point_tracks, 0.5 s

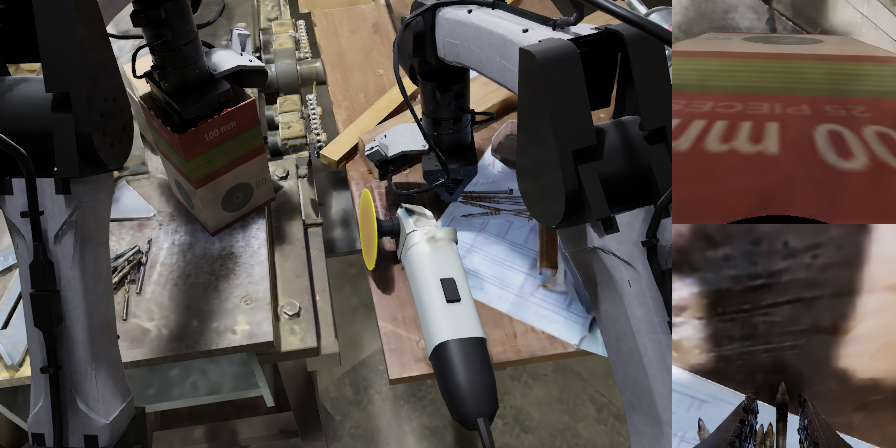R 156 -48 752, 19 65 74, 6 -76 65, 23. L -171 -110 711, 6 66 75, 63 56 -54, 22. Camera 567, -6 -64 -77
0: (446.5, 119.7, 0.663)
1: (451.4, 200.4, 0.738)
2: (449.0, 177.9, 0.766)
10: (178.1, 55.8, 0.621)
11: (211.9, 146.2, 0.699)
12: (195.7, 130.9, 0.722)

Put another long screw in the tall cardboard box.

0: (445.9, 121.6, 0.667)
1: (450.5, 198.1, 0.746)
2: (448.9, 182.9, 0.765)
10: (177.5, 54.8, 0.619)
11: (211.7, 145.4, 0.698)
12: (195.2, 129.8, 0.721)
